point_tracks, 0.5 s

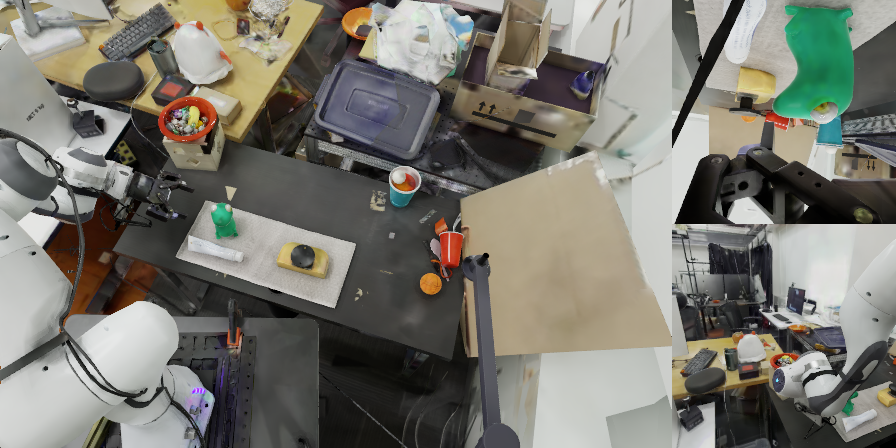R -417 -58 1243, 85 31 42, 3 -83 55, 86. Camera 1213, 0 -46 -89
0: (147.2, 189.4, 1.192)
1: (186.5, 218.9, 1.214)
2: (194.4, 189.2, 1.272)

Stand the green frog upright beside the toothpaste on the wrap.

0: (146.6, 189.3, 1.193)
1: (186.0, 218.8, 1.216)
2: (193.7, 188.8, 1.273)
